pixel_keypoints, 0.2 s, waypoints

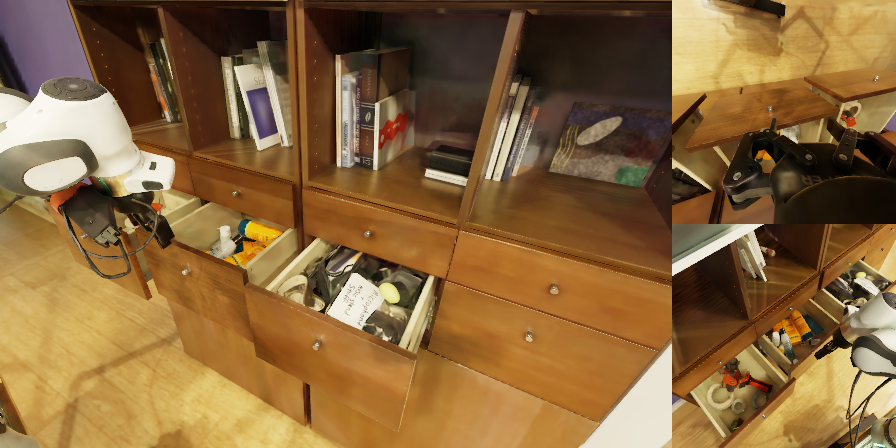R -400 24 711, -13 61 78, -81 -52 27, 89. Camera 320, 2 -85 -53

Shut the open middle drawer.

R301468509332536512312513499
